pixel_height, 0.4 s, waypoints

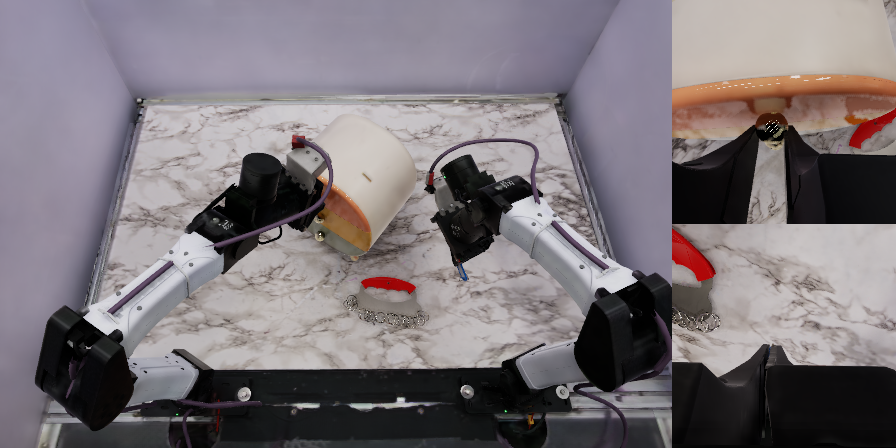R 235 846 405, -11 97 22, 90 0 44, 3. L -37 755 480, 62 45 65, 73 -1 -69, 22. Camera 965, 0 87 49, 100 0 0

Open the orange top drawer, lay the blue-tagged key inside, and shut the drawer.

R449252133504496501497 L317195219504498498478
